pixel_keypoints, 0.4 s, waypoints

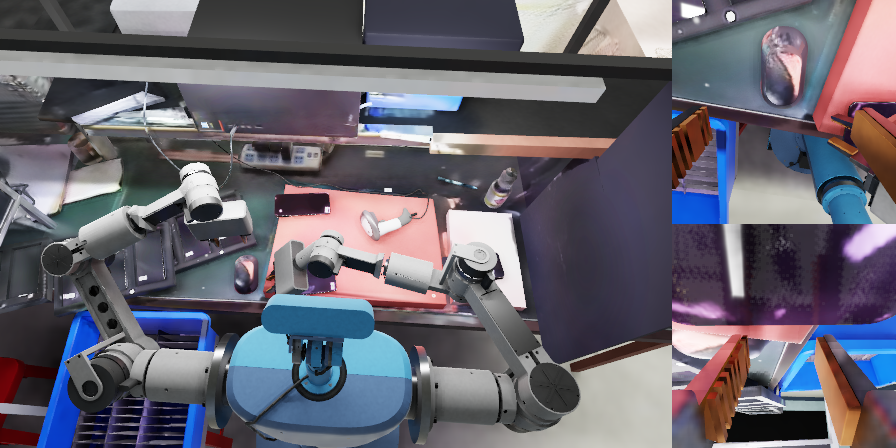R -184 169 1132, -60 45 66, 12 87 -47, 30. L -273 44 1043, 0 47 88, 99 -12 6, 64. Camera 1151, 0 -48 -88

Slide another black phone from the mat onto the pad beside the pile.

R462565502440580501441600504 L384493500412523500382528501
